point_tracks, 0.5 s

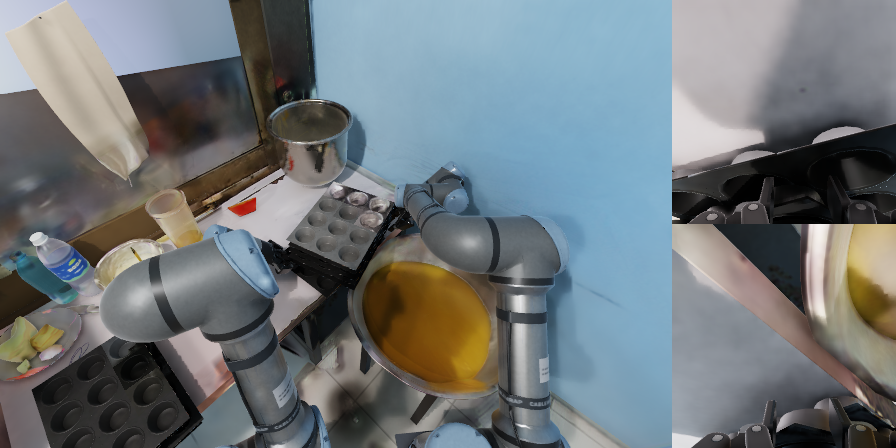R 207 4 1221, -62 59 51, 13 72 -68, 40. L -154 133 1108, 60 31 74, -42 -66 62, 40. Camera 952, -3 -68 -73
0: (413.1, 205.6, 1.159)
1: (388.0, 219.4, 1.241)
2: (391.9, 230.8, 1.200)
10: (265.6, 253.7, 1.019)
11: (289.1, 255.8, 1.126)
12: (294.8, 268.4, 1.089)

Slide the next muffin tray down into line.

0: (410.8, 207.6, 1.139)
1: (385.7, 220.7, 1.224)
2: (388.7, 232.4, 1.183)
10: (262.7, 249.3, 1.025)
11: (287.2, 252.6, 1.130)
12: (291.9, 265.4, 1.091)
